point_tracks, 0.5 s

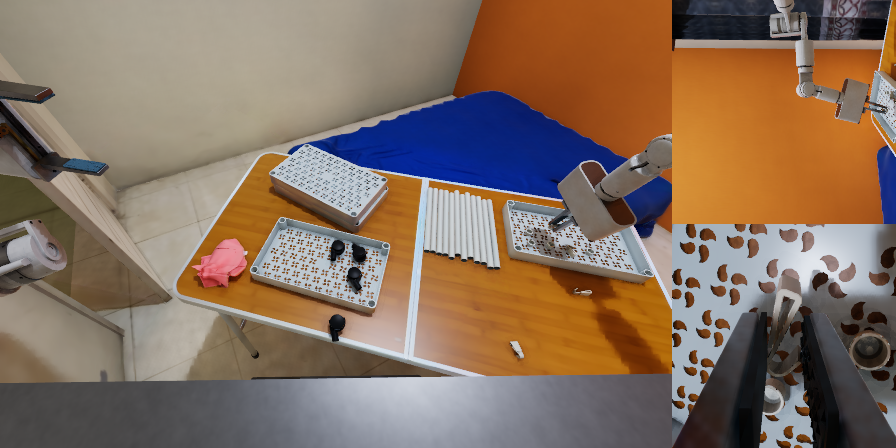R 596 3 785, 10 40 91, 16 90 -41, 12. L -329 -109 358, 98 16 -12, -1 64 77, 94. Base. Camera 668, 0 -64 -77
0: (587.5, 204.7, 0.675)
1: (554.0, 219.9, 0.791)
2: (559.6, 230.5, 0.778)
10: (-12.4, 123.5, 0.373)
11: (97.3, 171.2, 0.402)
12: (32.0, 89.4, 0.314)
base: (0.000, 0.000, 0.000)

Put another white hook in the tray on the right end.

0: (581.0, 212.8, 0.697)
1: (550.2, 228.8, 0.810)
2: (553.6, 235.3, 0.801)
10: (-12.5, 123.5, 0.373)
11: (97.3, 171.4, 0.402)
12: (31.8, 89.4, 0.314)
